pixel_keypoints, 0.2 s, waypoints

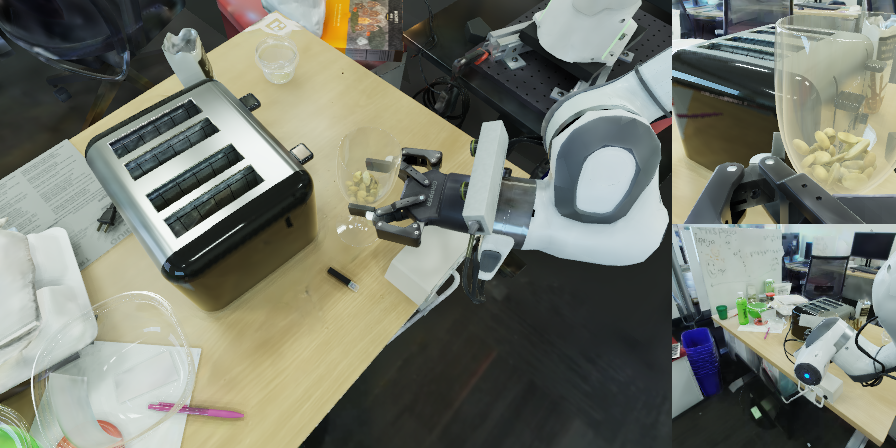R 35 -54 548, -93 -20 32, 33 -85 42, 74. Camera 632, 1 -46 -89

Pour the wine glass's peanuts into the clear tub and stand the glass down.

R600391575513408576528347566
